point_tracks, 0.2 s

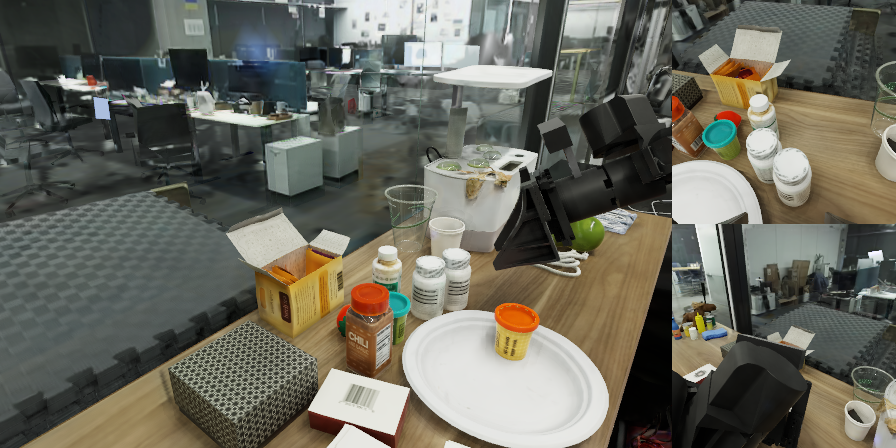R 230 41 600, -84 33 44, 34 -31 89, 65. Camera 374, -1 -92 -39
0: (599.7, 225.7, 0.547)
1: (503.2, 266.4, 0.563)
2: (503.5, 243.2, 0.638)

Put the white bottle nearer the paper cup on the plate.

0: (588.3, 212.6, 0.572)
1: (499.0, 247.4, 0.567)
2: (489.4, 222.7, 0.644)
